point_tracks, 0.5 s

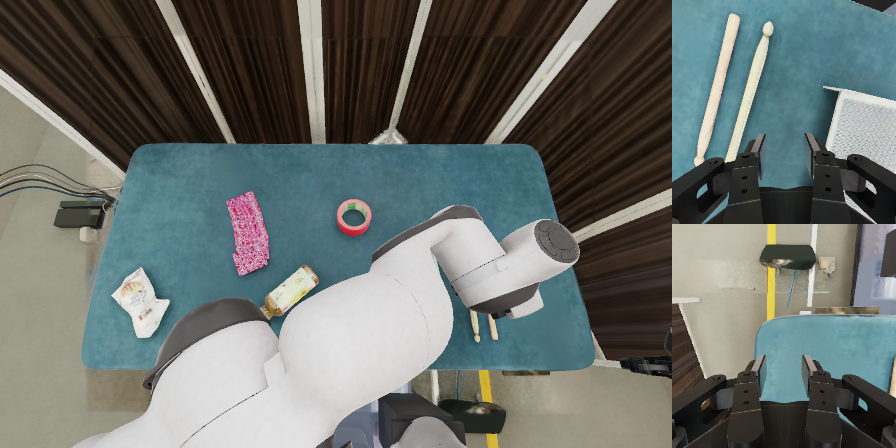R 642 297 641, -1 36 93, -100 -1 -1, 33. L 318 156 732, 0 40 91, -94 30 -13, 33. Camera 868, 1 -36 -93
0: (703.7, 369.4, 0.529)
1: (651.0, 364.1, 0.641)
2: (626.4, 364.0, 0.640)
10: (490.1, 275.9, 0.623)
11: (457.4, 291.8, 0.729)
12: (476.7, 284.5, 0.736)

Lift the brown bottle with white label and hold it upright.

0: (703.7, 369.3, 0.529)
1: (651.0, 364.1, 0.641)
2: (626.4, 364.0, 0.641)
10: (407.1, 274.9, 0.619)
11: (395.3, 308.6, 0.709)
12: (412.5, 269.5, 0.742)
